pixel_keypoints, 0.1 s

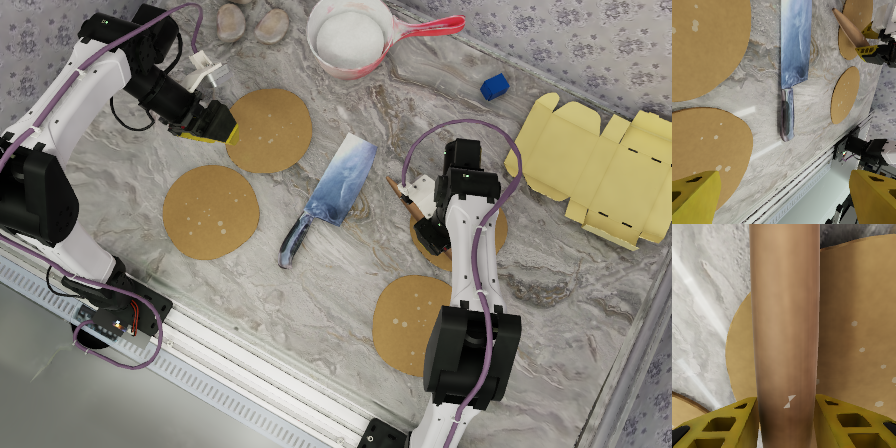R 188 21 1045, 0 28 96, 78 -61 18, 27. L -191 -142 952, 64 47 61, 62 15 -77, 70. Camera 1062, 0 -21 -98

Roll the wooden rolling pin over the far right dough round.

R609490486587516493607500488 L326306500400373498372370502
